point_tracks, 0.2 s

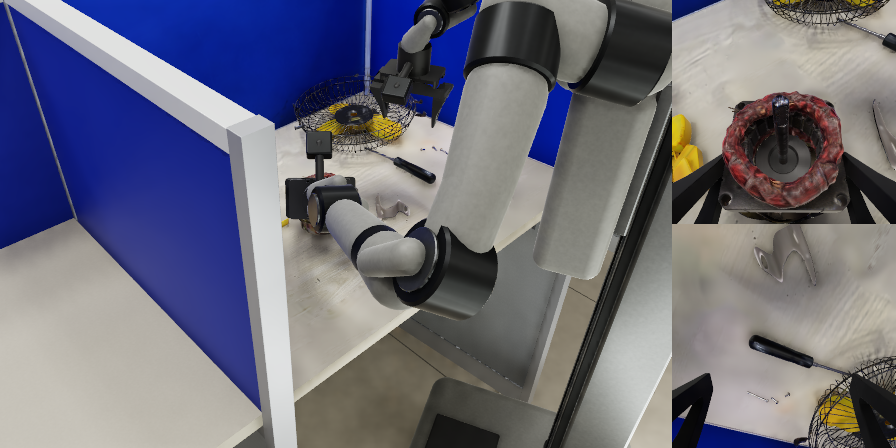R 134 -197 1135, 0 79 61, -92 -24 31, 89. L -26 -52 1101, -1 -13 99, 100 -2 0, 70. Camera 715, 0 -79 -62
0: (414.4, 53.2, 1.061)
1: (438.4, 121.7, 1.118)
2: (381.3, 110.7, 1.152)
10: (320.0, 200.8, 0.982)
11: (346.7, 194.3, 1.101)
12: (295.8, 195.1, 1.101)

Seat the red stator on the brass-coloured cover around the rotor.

0: (415.1, 54.1, 1.061)
1: (439.1, 122.6, 1.118)
2: (381.9, 111.6, 1.151)
10: (319.4, 201.7, 0.985)
11: (334.4, 195.1, 1.104)
12: (306.9, 195.4, 1.104)
